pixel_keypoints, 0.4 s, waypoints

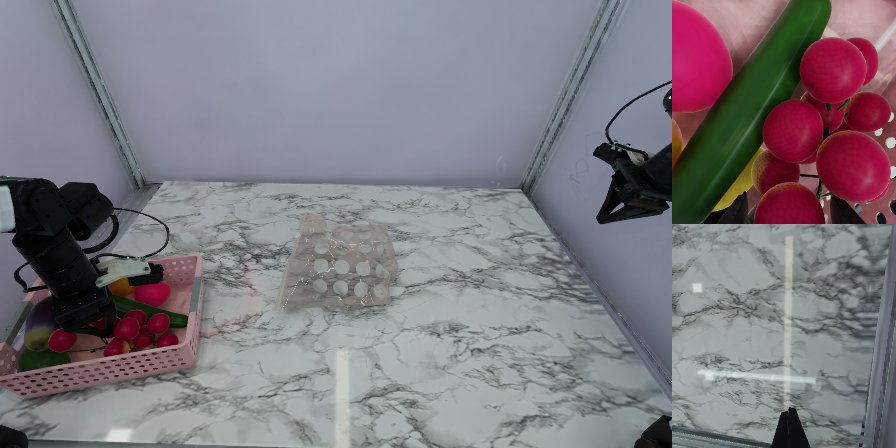R 440 -13 544, -21 57 79, 98 17 14, 0. L -388 159 553, -2 77 64, 58 53 -62, 52. Camera 574, 2 -76 -65

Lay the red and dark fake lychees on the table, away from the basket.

R841411500 L232570498271662507266625491
